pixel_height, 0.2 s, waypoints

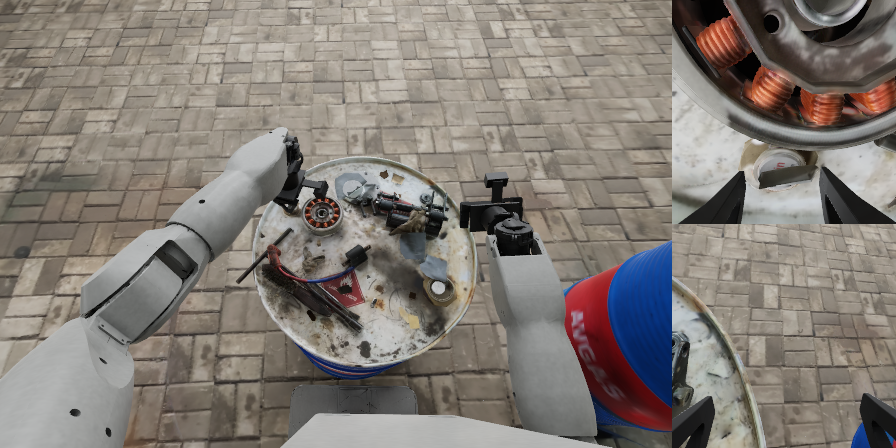R 365 726 421, 12 63 77, 99 -17 -2, 89. L -132 806 473, -2 99 -12, -24 -12 -96, 45. Base. Head 0 64. Camera 834, -1 89 45, 100 1 0

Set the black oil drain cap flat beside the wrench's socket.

R480205107499495502500 L292203031500501500501 B500500500
